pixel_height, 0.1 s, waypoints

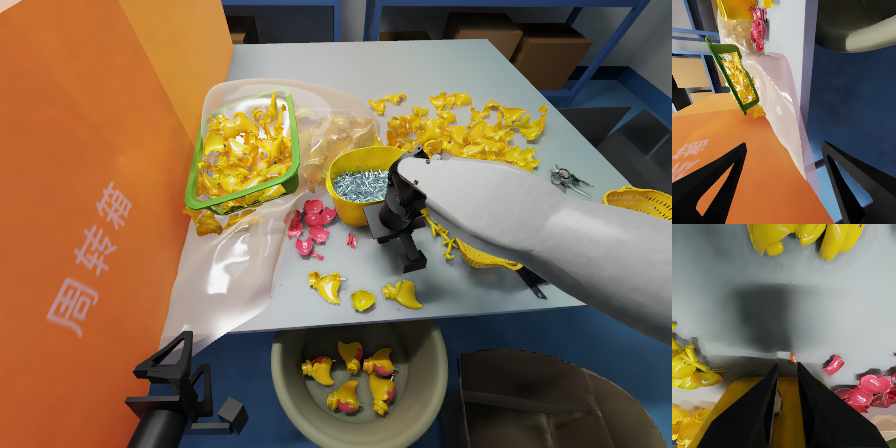R 108 487 310, -4 98 17, -96 1 -26, 23. L -224 476 72, -1 38 92, 1 92 -38, 89. Camera 520, 1 82 57, 100 -1 0

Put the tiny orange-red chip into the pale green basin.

R383234036501500502499 L194356042
